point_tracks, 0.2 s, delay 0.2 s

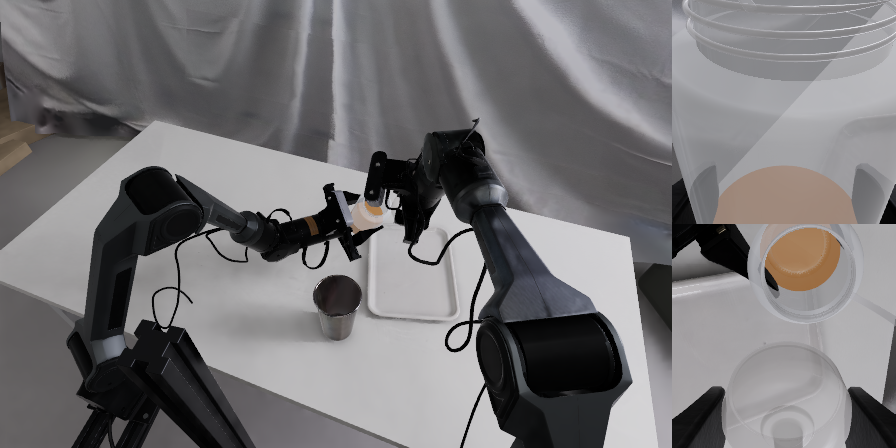R 126 -31 700, -6 25 97, 24 -94 26, 52. L 72 -21 843, 87 -24 43, 34 93 -16, 62. Camera 748, 0 -67 -75
0: (427.2, 182.4, 0.584)
1: (404.2, 225.8, 0.691)
2: (412.1, 187.6, 0.709)
10: (319.9, 227.9, 0.791)
11: (377.5, 232.0, 0.837)
12: (363.7, 195.9, 0.850)

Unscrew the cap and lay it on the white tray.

0: (444.5, 204.5, 0.609)
1: (422.6, 240.4, 0.714)
2: (425.5, 224.7, 0.726)
10: (304.0, 227.1, 0.789)
11: (359.4, 223.3, 0.837)
12: (353.1, 204.5, 0.843)
